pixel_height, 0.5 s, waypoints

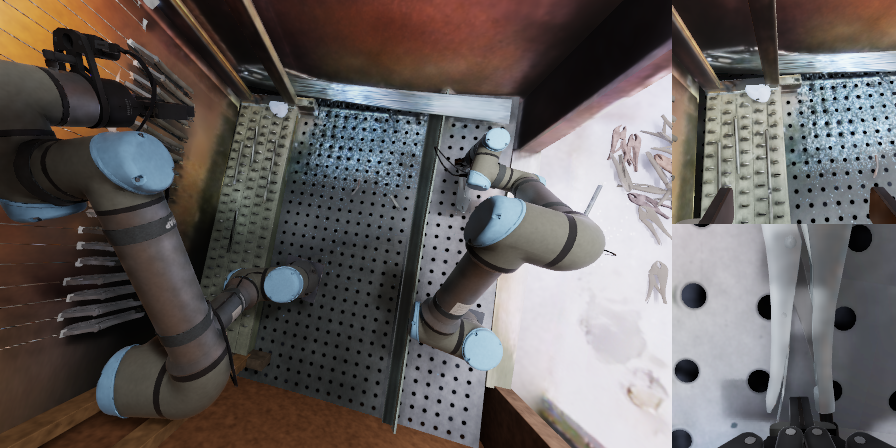R 412 1128 372, 3 100 3, -100 3 2, 0. L -416 448 309, 13 88 46, 97 -1 -25, 87. Camera 1165, -14 98 11, 99 14 0

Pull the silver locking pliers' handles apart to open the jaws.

R469166035500507501548
